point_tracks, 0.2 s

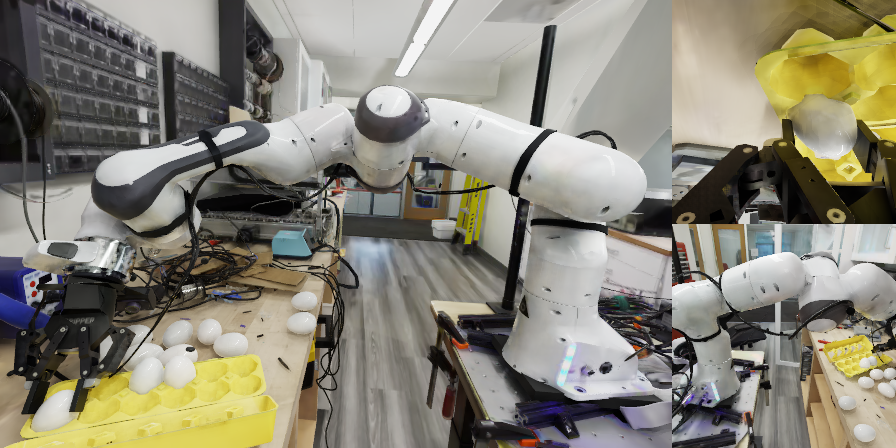R -355 229 422, 5 87 -50, 99 2 15, 46. Camera 383, 5 -98 -21
0: (86.7, 310.2, 0.481)
1: (27.2, 405.6, 0.417)
2: (85.1, 402.7, 0.427)

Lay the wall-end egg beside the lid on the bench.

0: (86.1, 306.5, 0.480)
1: (42.2, 401.2, 0.418)
2: (71.0, 399.6, 0.423)
